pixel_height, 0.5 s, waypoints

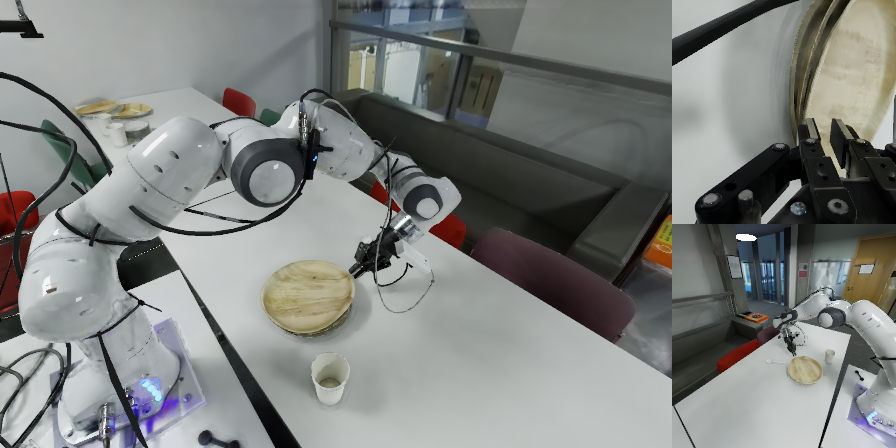R 69 669 629, -68 71 -20, -68 -71 -21, 17. Camera 747, 1 62 78, 100 -2 0

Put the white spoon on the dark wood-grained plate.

R363249095498529463560
